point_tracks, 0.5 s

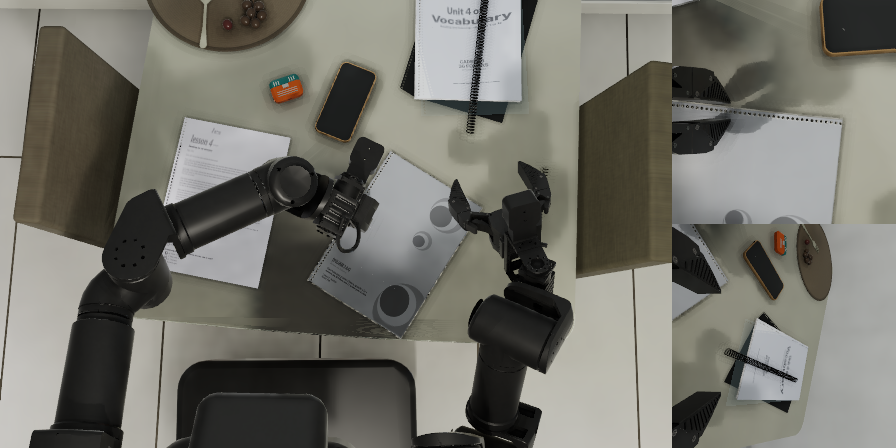R 257 -94 1306, -21 -70 68, 96 -27 2, 108. L 28 -12 1419, 2 11 99, 89 44 -6, 18. Camera 1418, 0 -16 -99
0: (510.1, 217.8, 1.225)
1: (449.1, 179.6, 1.305)
2: (519.8, 159.5, 1.308)
10: (350.9, 209.6, 1.300)
11: (359.9, 222.3, 1.418)
12: (341.6, 213.3, 1.420)

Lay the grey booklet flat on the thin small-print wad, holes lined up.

10: (350.6, 209.2, 1.300)
11: (354.9, 219.5, 1.419)
12: (345.4, 214.8, 1.420)
